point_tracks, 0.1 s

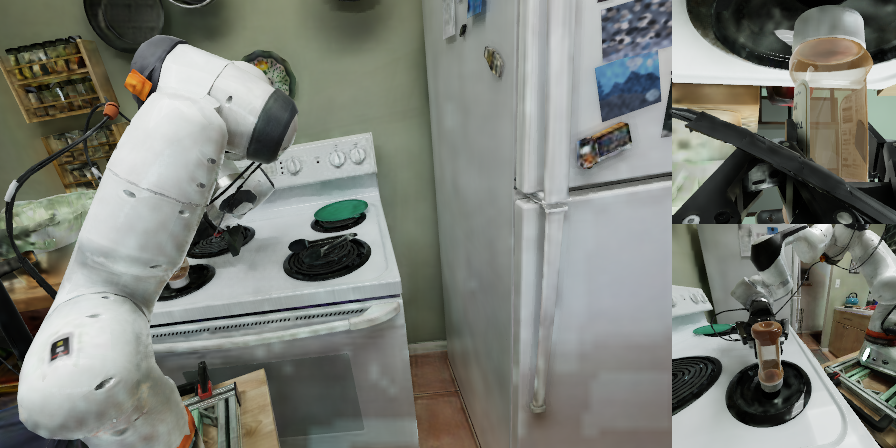R -448 87 983, -78 61 14, 11 35 -93, 48. Camera 466, -16 -91 -38
0: (203.9, 229.2, 0.966)
1: (175.6, 250.7, 1.015)
2: (167.8, 261.5, 0.951)

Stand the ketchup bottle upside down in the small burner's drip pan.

0: (205.0, 233.3, 0.976)
1: (174.6, 257.4, 1.006)
2: (171.5, 261.9, 0.980)
